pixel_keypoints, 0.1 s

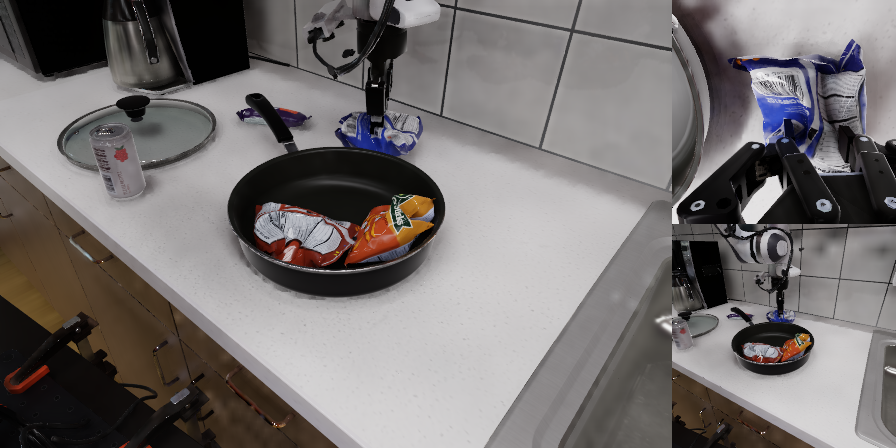R 70 -167 819, 1 80 60, 20 -59 78, 38. Camera 423, 0 -80 -60

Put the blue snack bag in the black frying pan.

R545179443539310448544291446
